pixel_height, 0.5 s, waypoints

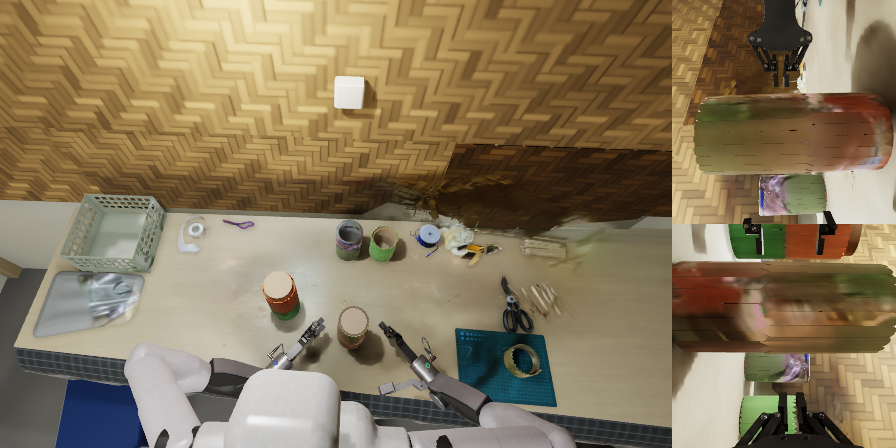R 164 1154 270, -65 0 76, 0 -100 1, 7. L -30 1155 270, 69 0 72, 0 100 -1, 69. Camera 1259, 1 88 48, 100 -2 0

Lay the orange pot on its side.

R380326105500500500500 L323326104500500500501
